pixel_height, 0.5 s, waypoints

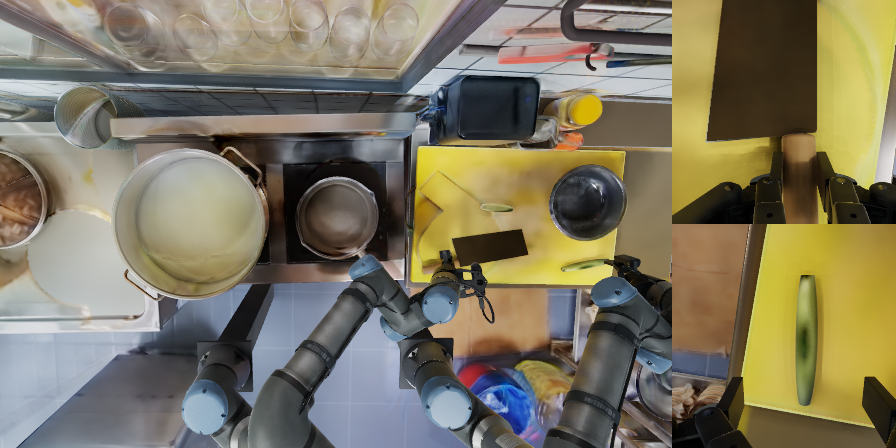R 778 1054 -293, 0 100 0, -19 0 98, 78. L 366 1135 -279, 37 93 8, 20 0 -98, 25. Camera 1173, 3 99 -14, 100 -3 0

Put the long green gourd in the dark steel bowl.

R596272069500500500499 L451265041500500500525
